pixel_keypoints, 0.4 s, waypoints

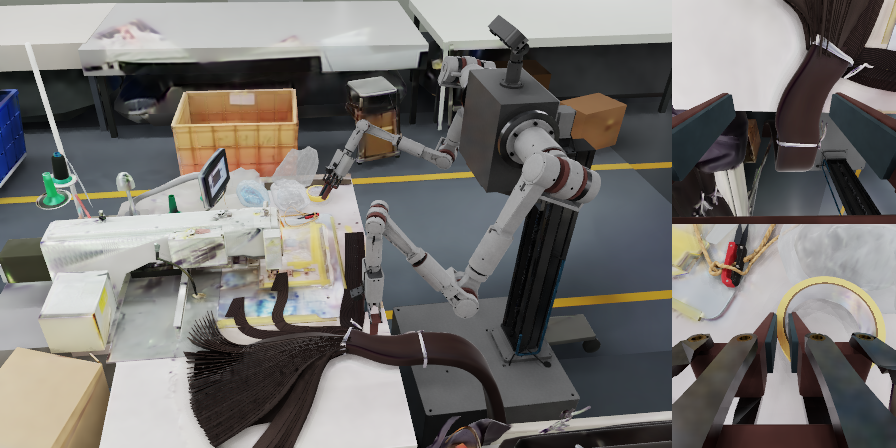R -50 -116 2382, -48 85 21, -53 -47 70, 10. L 92 263 1581, 0 81 58, -14 -58 81, 78. Base. Camera 1277, 0 -83 -56

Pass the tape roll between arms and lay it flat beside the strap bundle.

R493410469484454465480451461 B500500501
